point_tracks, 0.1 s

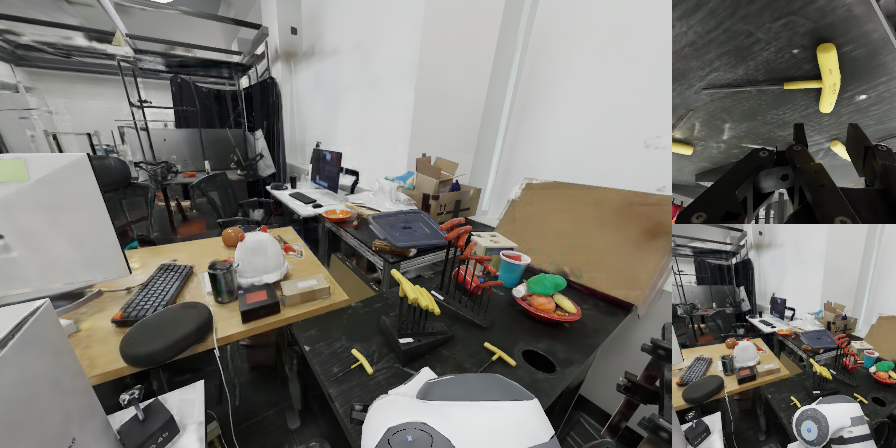R 100 363 465, 12 52 85, -98 -8 18, 35. Camera 569, 1 -93 -36
0: (393.6, 426.3, 0.364)
1: (403.2, 417.8, 0.460)
2: (373.9, 411.5, 0.470)

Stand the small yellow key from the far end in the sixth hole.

0: (387.9, 434.4, 0.366)
1: (397.3, 423.0, 0.464)
2: (368.1, 417.6, 0.472)
